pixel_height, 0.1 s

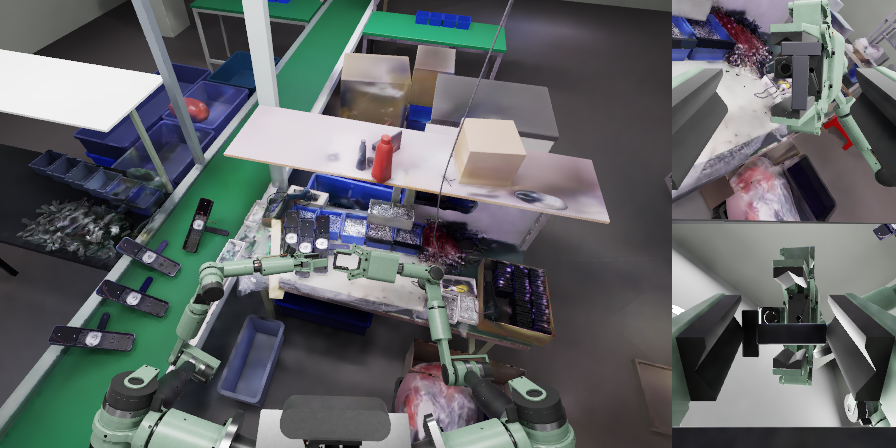R 22 949 629, -99 -16 6, -15 70 -70, 42. L -34 929 617, 92 25 29, 38 -62 -69, 58. Camera 1244, 1 77 63, 100 -2 0

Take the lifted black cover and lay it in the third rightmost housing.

R338260294500500500490 L323259313501501500502
